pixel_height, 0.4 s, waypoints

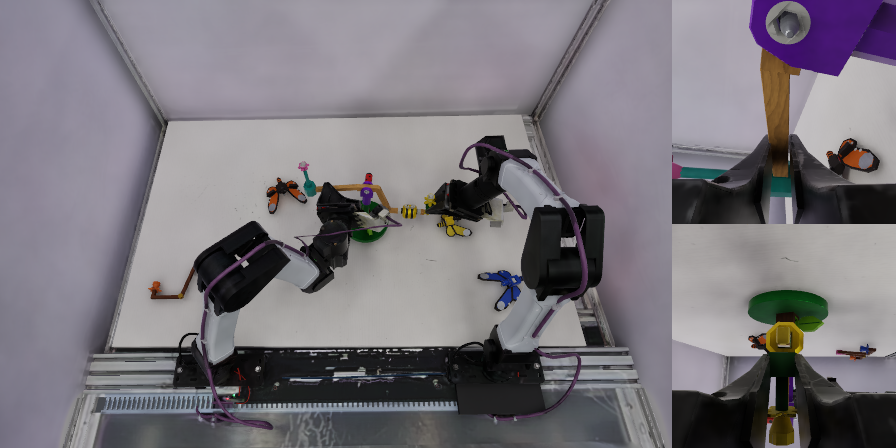R 210 862 510, -44 90 9, -16 2 -99, 19. L -39 821 543, 13 1 99, 25 97 -5, 12. Camera 968, -3 88 48, 100 3 0

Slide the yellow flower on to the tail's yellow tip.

R433209102499499500481 L330189147500500500488
